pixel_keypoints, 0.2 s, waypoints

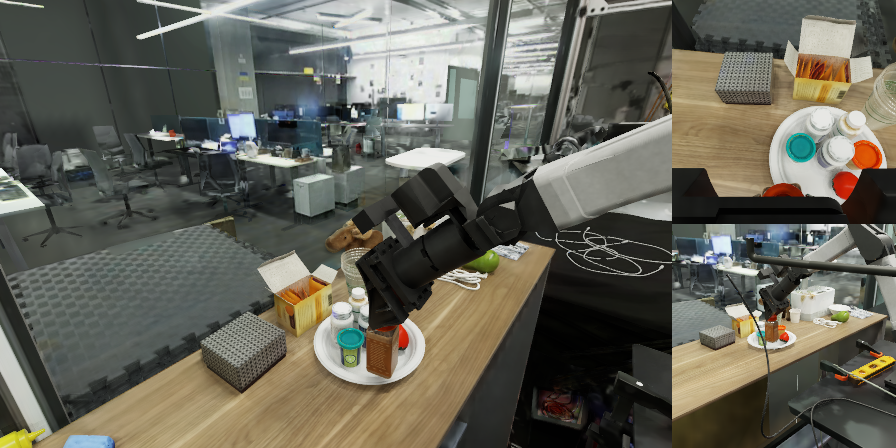R 71 142 501, -58 50 64, 57 -31 76, 40. Camera 472, -2 -93 -36

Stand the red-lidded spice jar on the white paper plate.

R614575533551623566557613504
